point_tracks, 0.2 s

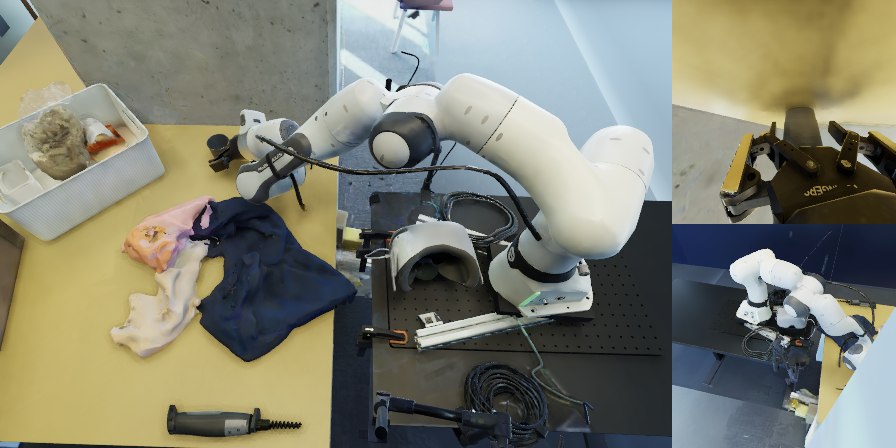R -345 -210 1168, -69 0 72, -48 74 -47, 87. Camera 889, 0 -53 -85
0: (241.3, 148.0, 1.082)
1: (231.2, 142.2, 1.193)
2: (209.0, 165.7, 1.143)

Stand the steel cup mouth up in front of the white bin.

0: (244.7, 146.3, 1.066)
1: (234.3, 140.9, 1.178)
2: (211.9, 164.6, 1.128)
